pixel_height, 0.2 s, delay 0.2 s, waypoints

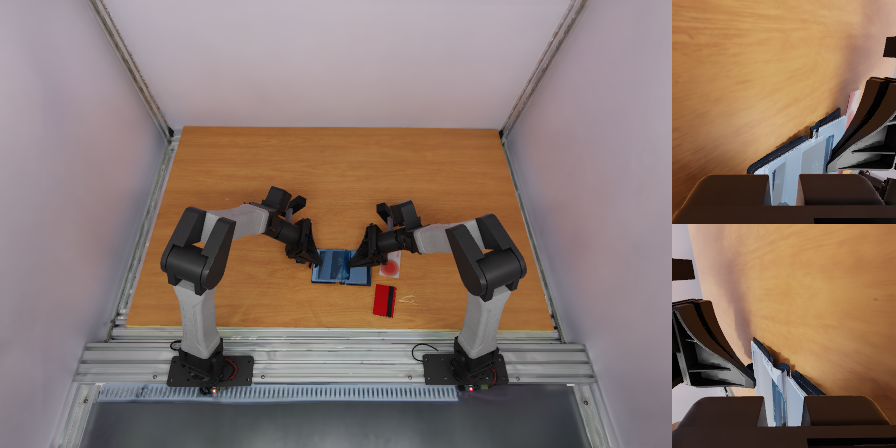R 51 924 409, -85 52 3, 52 85 -5, 2. L -41 927 417, 76 64 -8, 64 -76 -3, 0. Camera 947, 1 86 50, 100 -1 0

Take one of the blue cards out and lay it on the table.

R357265025502502501498 L312267000500498512500
